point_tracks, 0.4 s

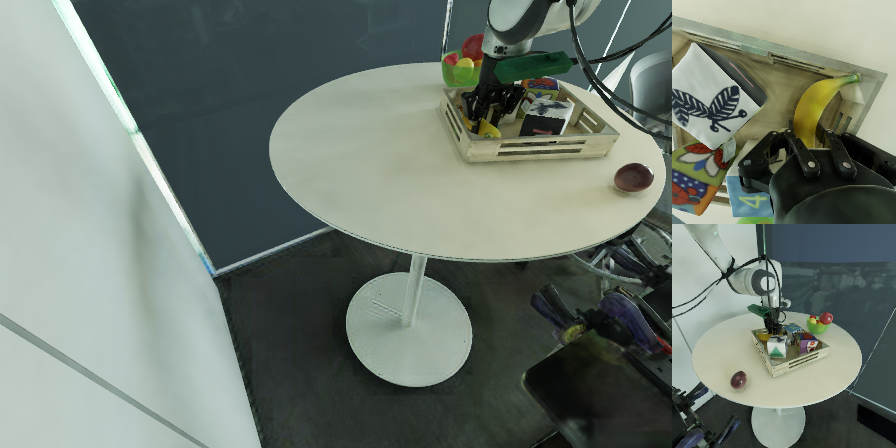R 353 -229 770, 8 71 70, -98 18 -8, 42. Camera 427, -7 -71 -70
0: (497.5, 76.1, 0.686)
1: (496.0, 126.0, 0.772)
2: (471.6, 130.1, 0.767)

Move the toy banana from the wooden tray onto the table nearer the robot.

0: (497.5, 75.9, 0.686)
1: (487.8, 127.2, 0.770)
2: (479.9, 128.6, 0.769)
